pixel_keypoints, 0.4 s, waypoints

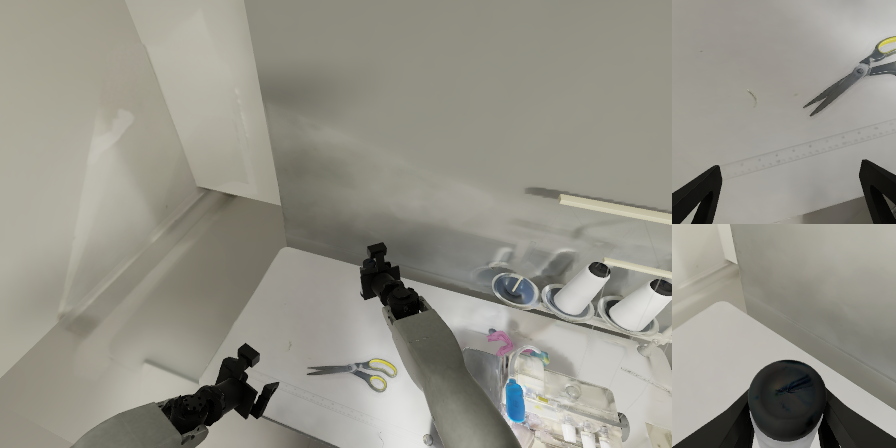R 89 123 908, -28 -28 92, 95 -25 21, 36. L -178 358 783, 43 3 90, 82 39 -41, 88. Base. Camera 975, -2 -71 -71

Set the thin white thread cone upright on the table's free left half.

R524610566503583558509579551 L388759500443747498408706502 B500500500
